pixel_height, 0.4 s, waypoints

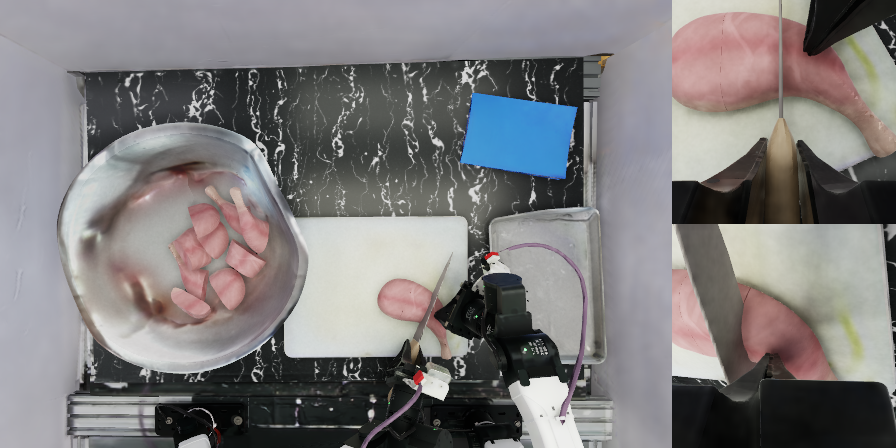R 214 795 -201, -27 95 13, 87 30 -38, 0. L 154 796 -275, 33 50 80, 92 0 -38, 20. Camera 852, -1 100 -2, 100 1 0

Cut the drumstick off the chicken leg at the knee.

R441315048497498499501 L411342040496501502480
